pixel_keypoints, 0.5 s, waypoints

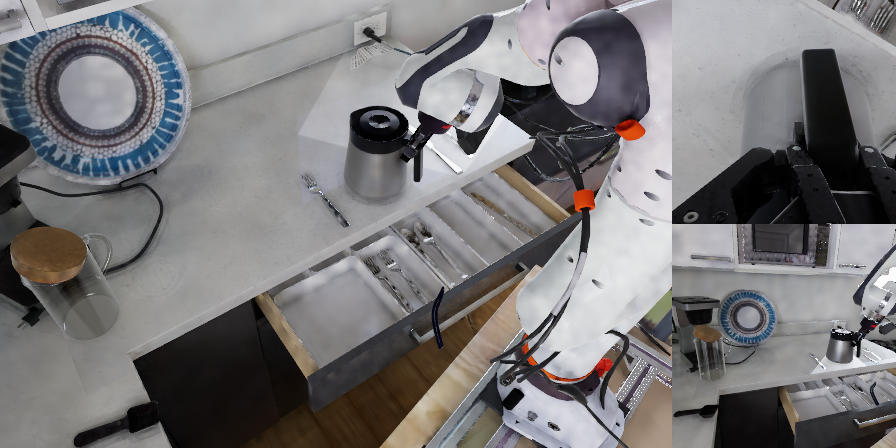R 165 -161 1211, -32 46 83, -51 65 -56, 28. Camera 936, 0 -65 -76

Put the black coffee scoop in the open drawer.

R599345499580382504567408494
